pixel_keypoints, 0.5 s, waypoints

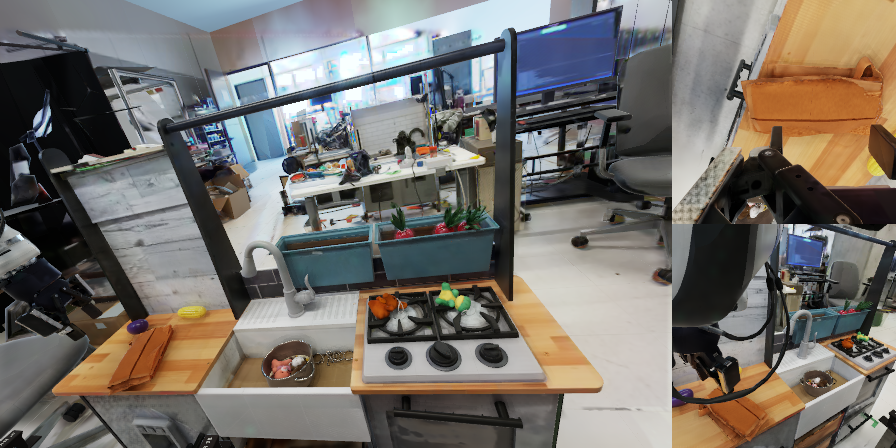R -542 220 591, 42 80 42, -27 -33 91, 66. Camera 453, -21 -90 -38

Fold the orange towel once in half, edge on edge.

R198585466232669466255633462
